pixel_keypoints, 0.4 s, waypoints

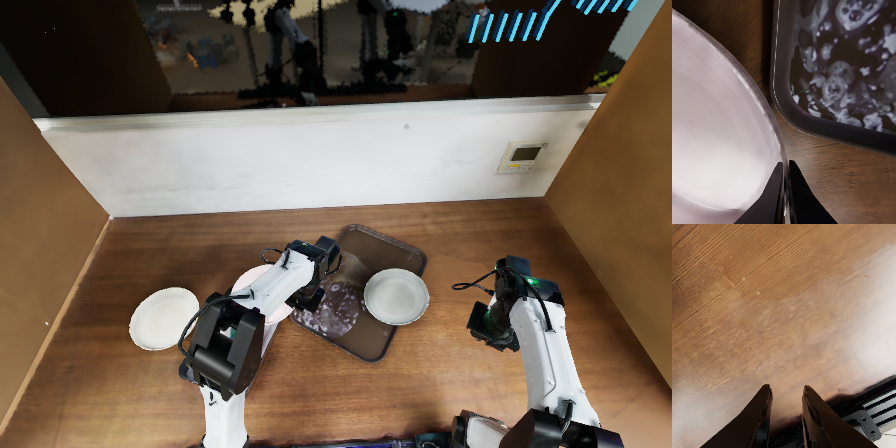R 332 259 744, 5 60 80, 85 39 -35, 19. L -106 213 863, -28 56 78, 88 47 -1, 3. Camera 889, -1 -65 -76

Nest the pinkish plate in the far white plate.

R664641500635663502655678499 L406568526405606515398606509
